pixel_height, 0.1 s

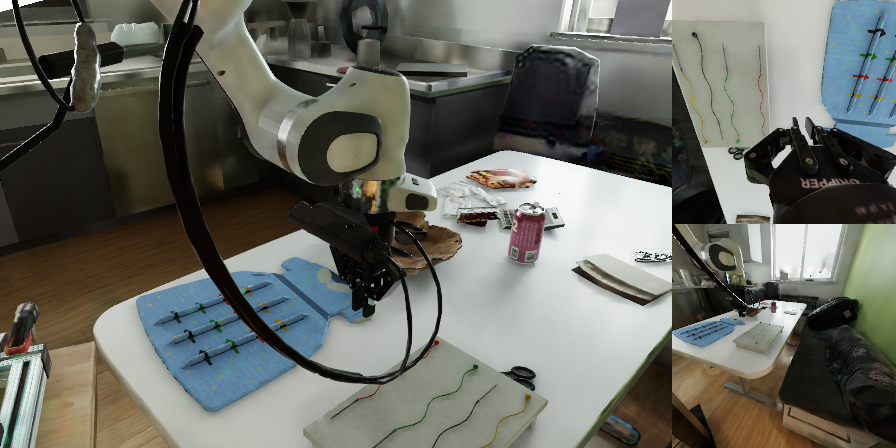R 41 450 645, -3 100 0, -67 -1 74, 20. Camera 572, 0 44 90, 100 0 0

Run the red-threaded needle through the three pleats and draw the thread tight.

R358323126500500498499
